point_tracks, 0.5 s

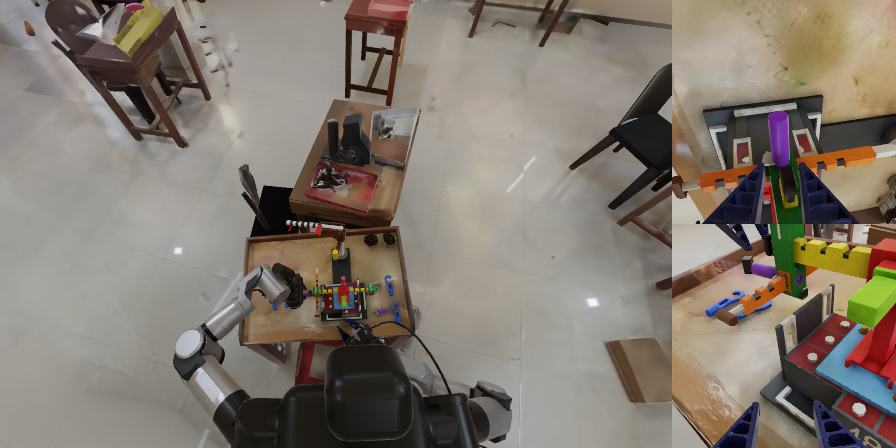R 23 382 1204, -68 -40 61, 71 -58 40, 35. L -121 267 1215, 24 31 92, -4 -94 33, 24. Camera 1338, -2 -50 -87
0: (365.0, 343.9, 1.130)
1: (336.8, 329.1, 1.192)
2: (346.9, 318.8, 1.215)
10: (293.3, 289.4, 1.105)
11: (304.7, 287.4, 1.223)
12: (304.7, 299.0, 1.208)

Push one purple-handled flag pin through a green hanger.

0: (365.1, 343.9, 1.130)
1: (336.8, 329.1, 1.192)
2: (347.0, 318.8, 1.215)
10: (282.9, 294.8, 1.092)
11: (302.3, 287.6, 1.200)
12: (301.2, 299.6, 1.194)
